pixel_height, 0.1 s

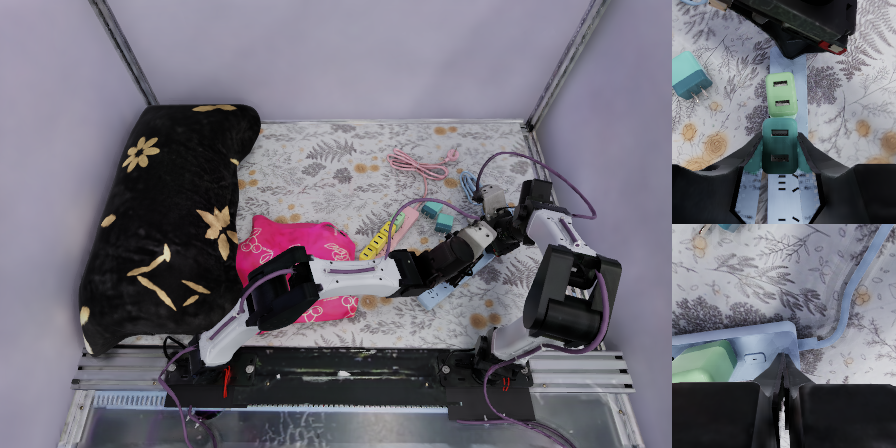R 362 907 466, -24 89 38, 87 2 49, 0. L 275 862 407, 69 50 53, 61 0 -80, 27. Camera 952, -2 86 51, 100 2 0

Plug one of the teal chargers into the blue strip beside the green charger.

R487251033497500500500 L462262084500500500473
